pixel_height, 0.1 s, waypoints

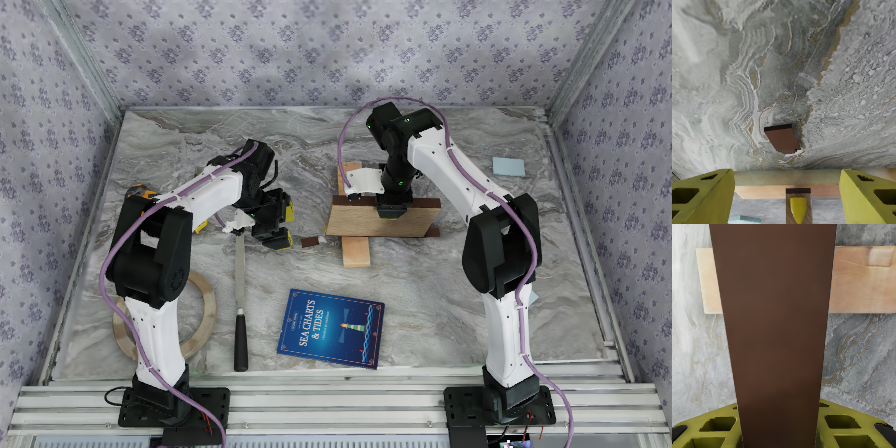R 102 844 518, -13 99 -1, -5 0 100, 22. L -104 916 504, 44 90 1, 1 -1 100, 51. Camera 971, 0 87 49, 100 0 0

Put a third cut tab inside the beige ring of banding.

R385207127500500499478 L291233051498499497501
